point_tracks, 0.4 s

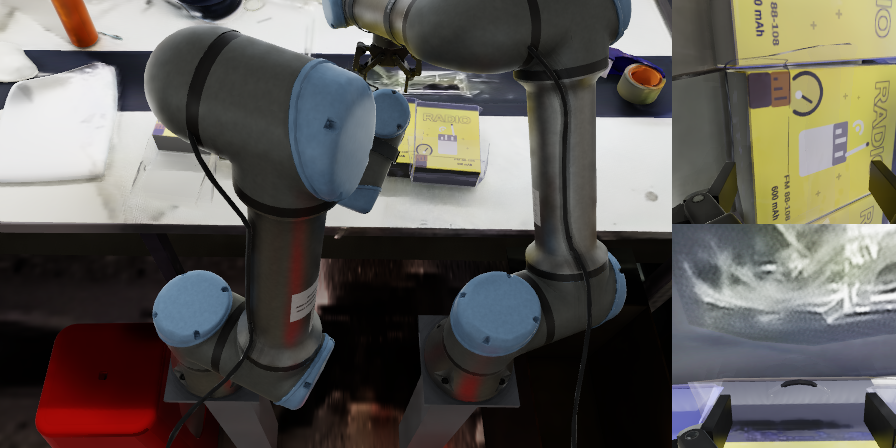R 111 -304 1297, -3 73 68, 99 9 -5, 87. L 94 -167 1180, 5 1 100, 9 -100 1, 87. Camera 997, 0 -53 -85
0: (390.1, 39.4, 1.215)
1: (361.2, 87.8, 1.300)
2: (408.5, 91.5, 1.295)
10: (383.5, 133.3, 1.061)
11: (384.1, 117.3, 1.181)
12: (379.4, 169.2, 1.180)

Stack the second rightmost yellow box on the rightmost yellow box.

0: (389.8, 43.5, 1.222)
1: (361.1, 91.4, 1.306)
2: (408.3, 95.1, 1.301)
10: (383.0, 134.8, 1.071)
11: (383.2, 120.2, 1.192)
12: (379.0, 171.4, 1.189)
